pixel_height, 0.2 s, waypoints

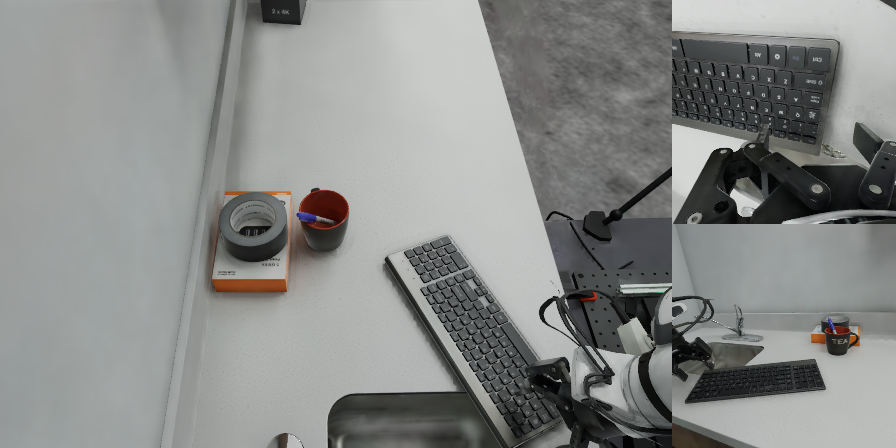R 289 826 247, -35 93 13, 43 28 -86, 83. Camera 865, 0 81 59, 100 0 0

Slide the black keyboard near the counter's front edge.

R532424020497501496500
